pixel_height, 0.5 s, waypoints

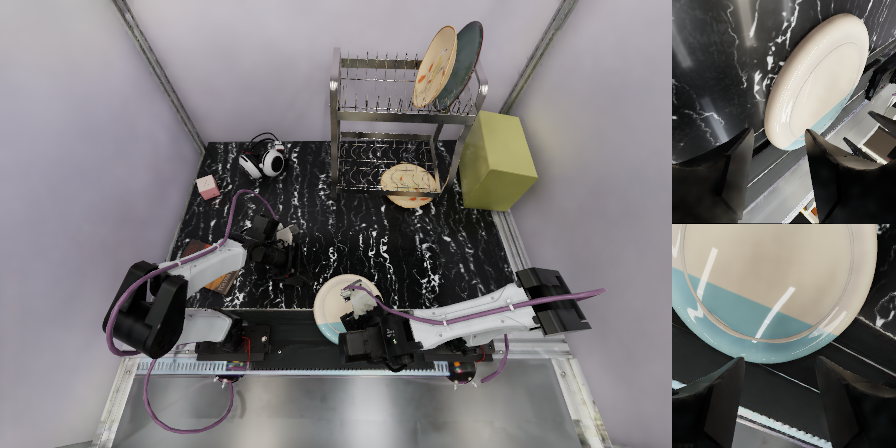R 70 779 141, -23 84 49, 87 -5 49, 59. L -103 791 278, 66 75 2, 75 -66 -2, 44. Camera 853, -1 86 51, 100 1 0

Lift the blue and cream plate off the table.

R374312084493447504501 L306307051480502495501
